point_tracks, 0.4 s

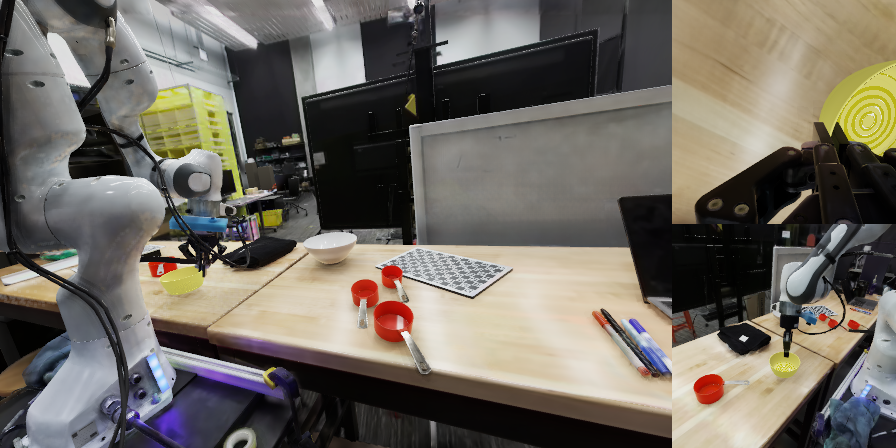R -392 142 866, -10 98 16, -98 -7 -18, 6. Camera 339, -13 -97 -23
0: (203.7, 232.3, 0.847)
1: (207.3, 272.4, 0.868)
2: (197.9, 272.0, 0.864)

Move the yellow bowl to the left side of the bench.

0: (205.2, 236.3, 0.850)
1: (207.8, 275.7, 0.874)
2: (200.6, 275.4, 0.871)
